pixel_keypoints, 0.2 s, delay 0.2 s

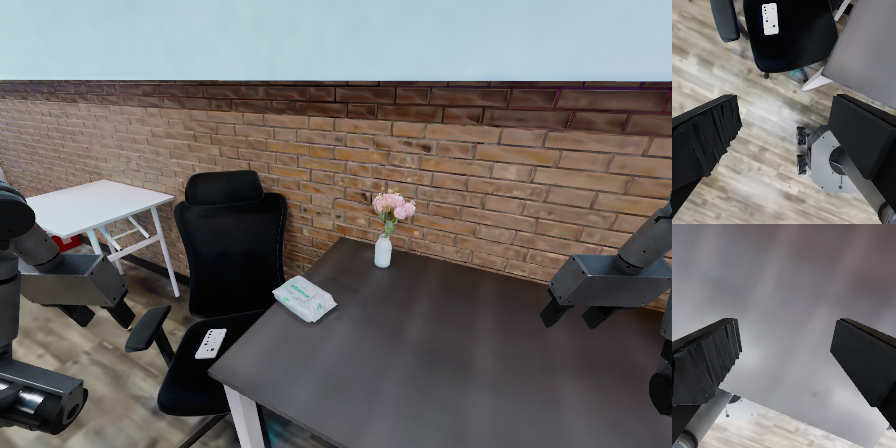R 456 184 567, 0 73 68, 100 2 -3, 72. L -445 181 562, -1 74 67, 100 3 -2, 72. Base. Camera 669, 0 -90 -44

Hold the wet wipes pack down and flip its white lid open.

R771586500710639500754641500 L234583500 B519506504
